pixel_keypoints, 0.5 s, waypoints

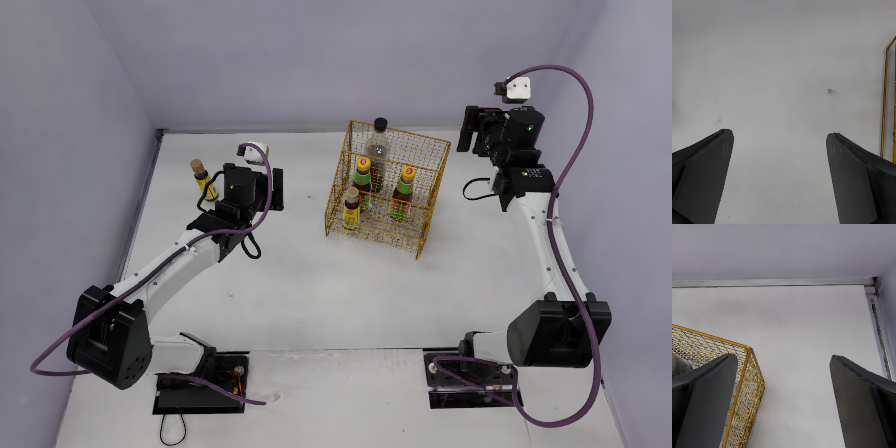R 317 -204 848, 2 -68 73, 100 1 -2, 68. L -174 -89 932, 12 -58 80, 99 11 -6, 67. Camera 950, 0 -51 -86

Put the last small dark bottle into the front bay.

R660407500625361500663361500 L355477566383429557345434547
